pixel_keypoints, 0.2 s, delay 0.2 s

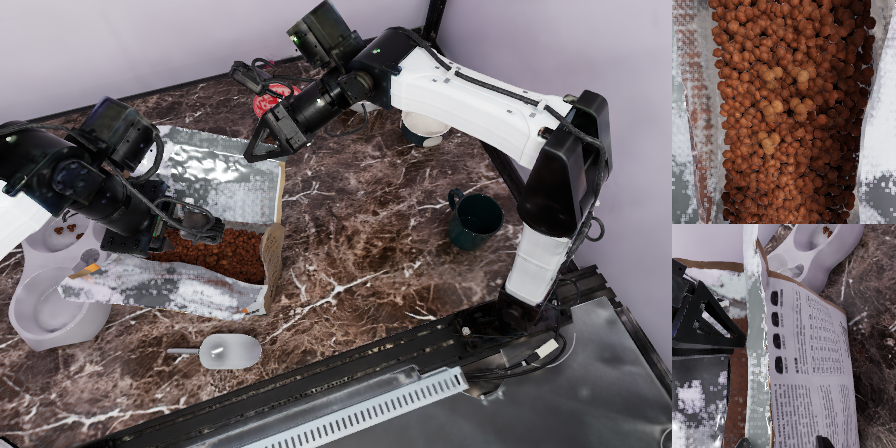R -119 -108 640, -80 50 33, 14 -37 92, 31. L -247 18 638, 17 34 93, -15 94 -32, 28. Camera 790, 1 -44 -90

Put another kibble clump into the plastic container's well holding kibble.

R483322498415399501425389495 L296484521342543523350493519
